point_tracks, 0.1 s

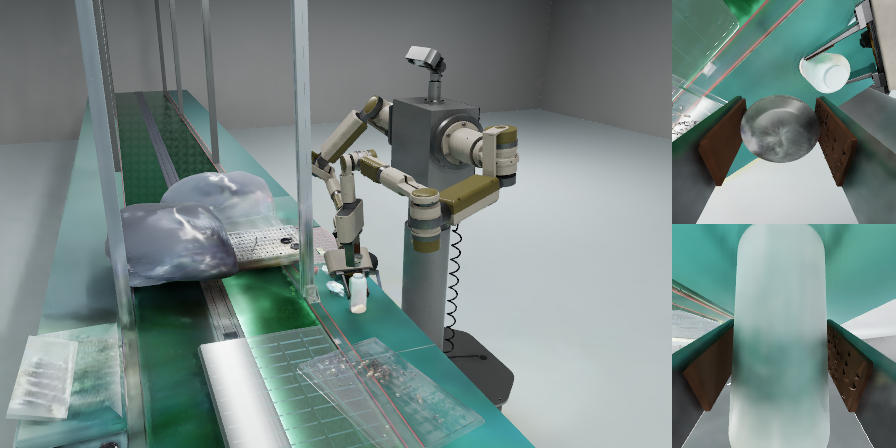R 70 223 1908, 22 75 -62, 97 -9 24, 56. L 52 104 1783, 8 92 37, 32 -38 87, 48. Camera 924, 0 -94 -34
0: (348.9, 263.7, 1.982)
1: (346.5, 294.6, 1.899)
2: (369.0, 291.9, 1.917)
10: (350.4, 221.7, 1.738)
11: (356.6, 253.8, 1.813)
12: (349.9, 263.5, 1.753)

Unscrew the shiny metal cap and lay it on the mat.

0: (349.0, 263.7, 1.982)
1: (349.6, 294.2, 1.901)
2: (365.9, 292.2, 1.915)
10: (349.9, 229.0, 1.743)
11: (354.7, 262.1, 1.809)
12: (349.4, 269.2, 1.766)
